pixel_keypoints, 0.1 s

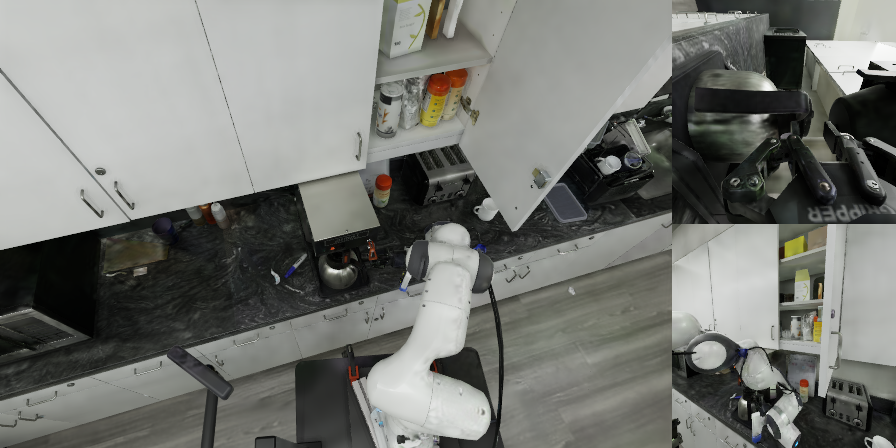R 109 135 1390, -100 -3 -1, 2 -55 -84, 36. Camera 1412, 0 -55 -84

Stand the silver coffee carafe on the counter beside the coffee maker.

R551553503521557504521547504
